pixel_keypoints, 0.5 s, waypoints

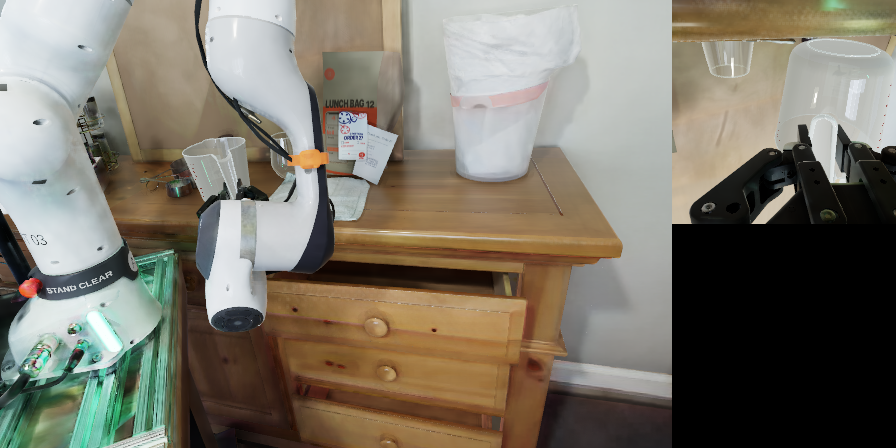R -206 -74 796, -23 -60 76, -96 26 -8, 22. Camera 356, -11 -88 -46

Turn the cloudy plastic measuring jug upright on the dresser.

R404518518406461514397465516
